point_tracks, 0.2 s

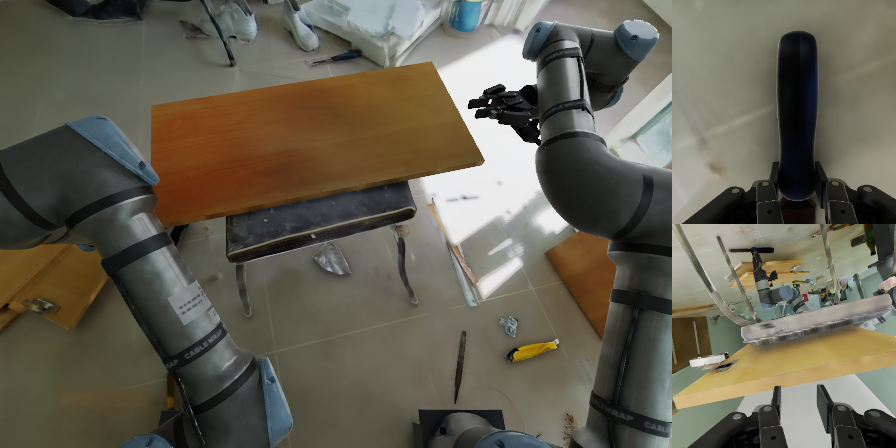R 314 -256 759, -98 15 -9, 17 76 -63, 36. L -509 -3 1124, -1 45 89, -99 -15 6, 34. Camera 1027, 1 -45 -89
0: (527.4, 102.5, 0.770)
1: (471.8, 102.1, 0.777)
2: (482.6, 115.8, 0.742)
10: (165.5, 204.8, 1.017)
11: (173.3, 221.9, 1.125)
12: (189.1, 224.3, 1.122)

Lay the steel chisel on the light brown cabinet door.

0: (527.4, 102.5, 0.770)
1: (471.8, 102.1, 0.777)
2: (482.7, 115.8, 0.742)
10: (162.9, 201.8, 1.001)
11: (176.1, 220.2, 1.109)
12: (182.0, 221.1, 1.107)
